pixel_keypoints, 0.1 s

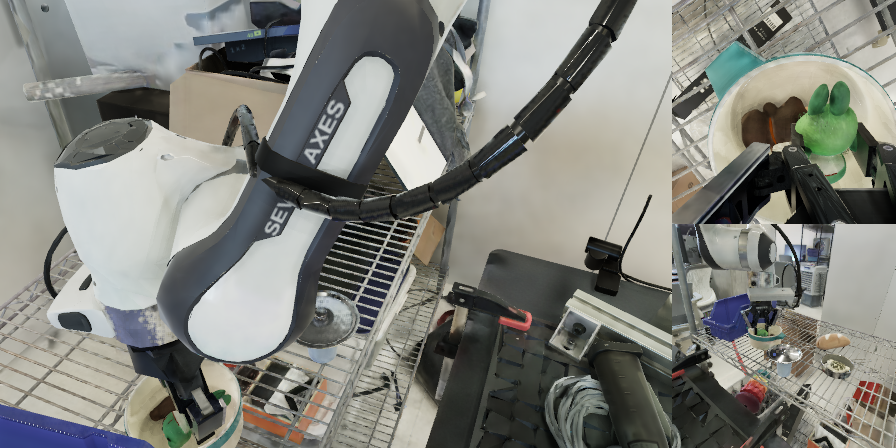R -156 214 573, 2 80 60, 62 46 -63, 40. Camera 564, 0 -80 -61

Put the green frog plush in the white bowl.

R337695507354789485362808529
